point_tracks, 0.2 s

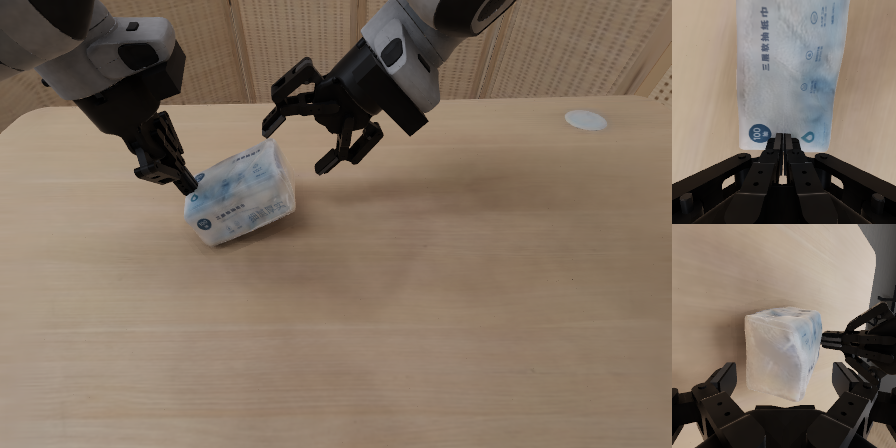R -54 -98 477, -71 55 43, -69 -42 -60, 85. L -207 -58 493, 25 62 75, 21 72 -66, 1. Camera 398, -3 -69 -73
0: (362.5, 84.9, 0.425)
1: (323.0, 170.3, 0.508)
2: (263.1, 127.3, 0.446)
10: (124.7, 105.8, 0.403)
11: (184.3, 186.4, 0.486)
12: (185.3, 176.4, 0.500)

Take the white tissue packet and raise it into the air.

0: (360.4, 100.1, 0.437)
1: (320.8, 180.5, 0.520)
2: (262.9, 137.9, 0.458)
10: (120.3, 117.6, 0.401)
11: (179.4, 198.0, 0.482)
12: (180.8, 188.1, 0.496)
